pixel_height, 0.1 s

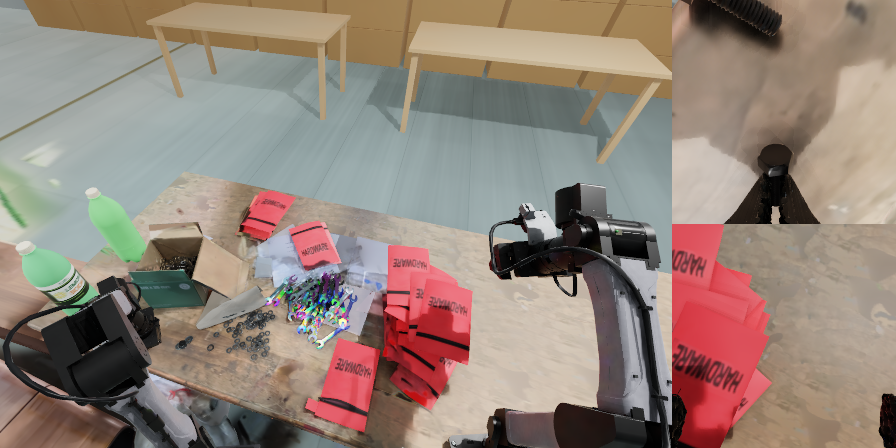R 375 544 415, -4 87 49, 100 1 6, 94. L -491 850 396, -8 98 17, -42 -19 89, 7. Camera 867, 0 71 70, 100 0 0

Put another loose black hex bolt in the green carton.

R515265323500500500500 L142325084508506509493
